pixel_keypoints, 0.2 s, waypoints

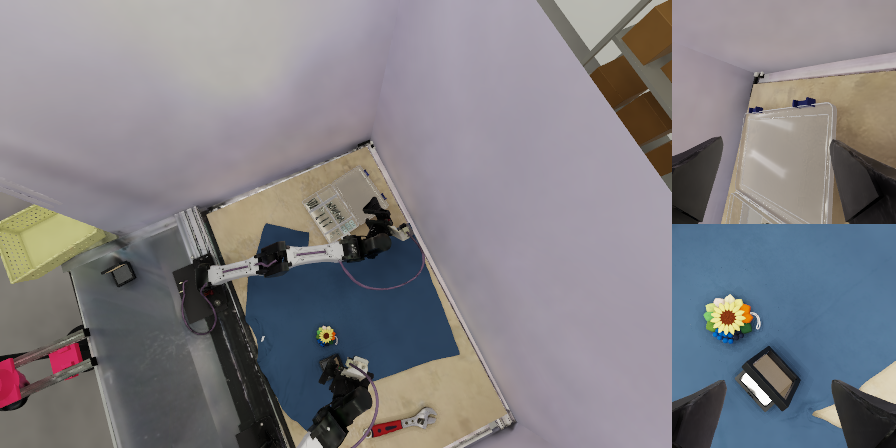R 27 458 1097, 14 -43 89, 94 33 1, 89. L 160 -56 1260, 43 -78 44, 44 61 66, 88. Camera 1313, 0 -23 -97

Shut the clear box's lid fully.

R503766500492708500525725500 L530520503547496508536465500
